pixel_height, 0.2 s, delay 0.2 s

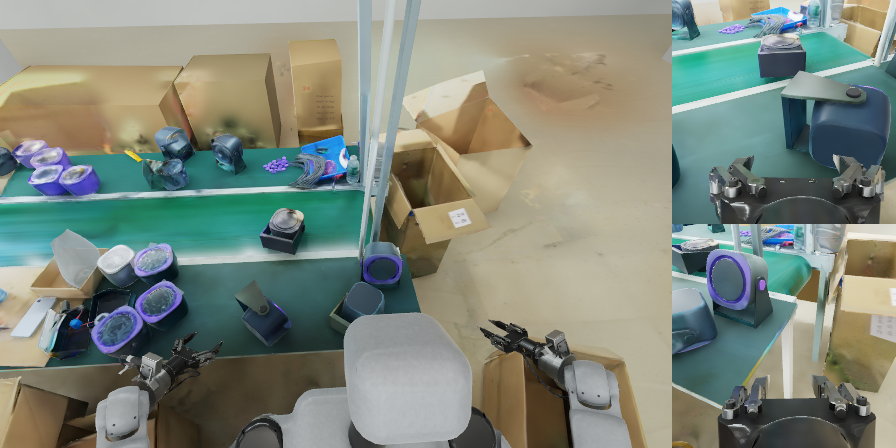R 475 963 402, -40 58 71, 87 1 48, 46. L -398 961 364, 27 57 77, 94 1 -34, 88. Camera 1137, 0 76 65, 100 0 0

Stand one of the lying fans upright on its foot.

R461321165498447485484
